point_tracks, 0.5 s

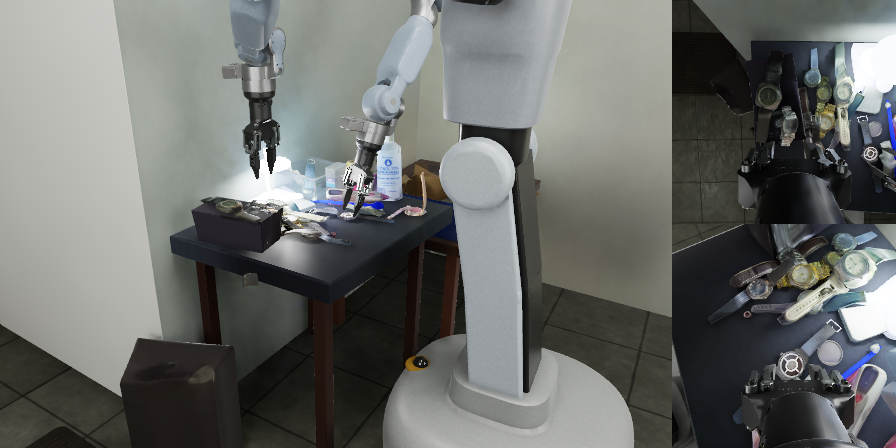R 38 -38 1527, -27 93 24, -50 -34 80, 51. L -168 -121 1317, 0 92 40, 55 -34 76, 47. Camera 592, 0 -92 -40
0: (362.2, 167.2, 1.499)
1: (356.9, 214.1, 1.499)
2: (343.2, 205.6, 1.556)
10: (261.1, 121.2, 1.269)
11: (273.2, 168.3, 1.343)
12: (254.4, 176.0, 1.291)

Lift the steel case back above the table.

0: (354.0, 156.2, 1.495)
1: (353.3, 203.6, 1.500)
2: (336.8, 195.7, 1.553)
10: (261.0, 121.2, 1.269)
11: (273.3, 168.3, 1.343)
12: (254.2, 176.1, 1.291)
